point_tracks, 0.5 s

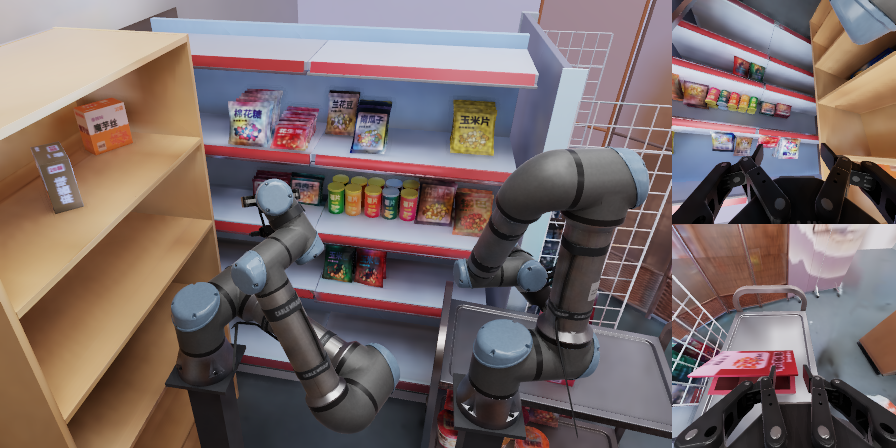R 652 288 1449, 64 73 26, -27 52 -81, 45. L -176 -68 1343, -16 -4 99, -98 15 -15, 88. Camera 1272, 0 -84 -54
0: (539.2, 294.7, 1.418)
1: (560.2, 315.8, 1.476)
2: (562.4, 331.2, 1.423)
10: (271.8, 198.0, 1.225)
11: (250.4, 201.4, 1.335)
12: (290.3, 195.6, 1.351)

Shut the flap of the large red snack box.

0: (548.8, 299.8, 1.420)
1: (569.2, 320.7, 1.478)
2: (571.7, 336.5, 1.425)
10: (271.8, 197.9, 1.225)
11: (250.4, 201.4, 1.335)
12: (290.3, 195.6, 1.351)
